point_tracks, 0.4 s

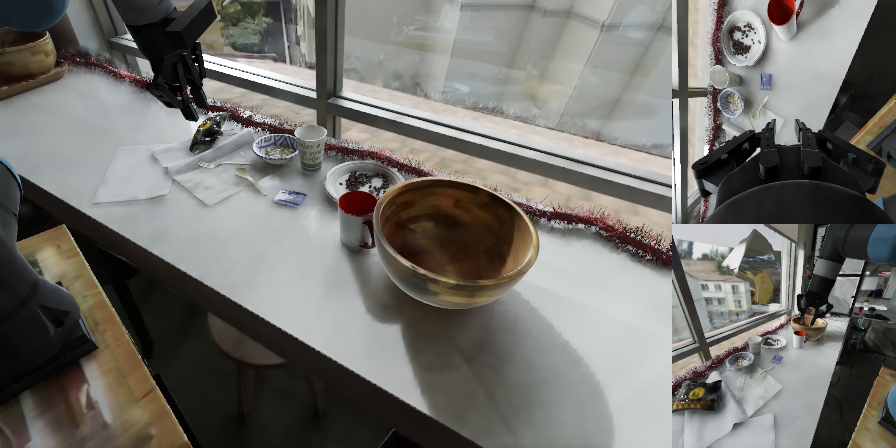R -252 -212 641, 10 58 81, -26 80 -54, 31. Camera 587, 2 -74 -67
0: (161.5, 37.9, 0.544)
1: (201.2, 96.4, 0.655)
2: (187.7, 114.2, 0.627)

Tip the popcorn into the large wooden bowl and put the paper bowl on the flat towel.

0: (165.6, 78.3, 0.668)
1: (212.4, 110.6, 0.777)
2: (199.4, 129.4, 0.766)
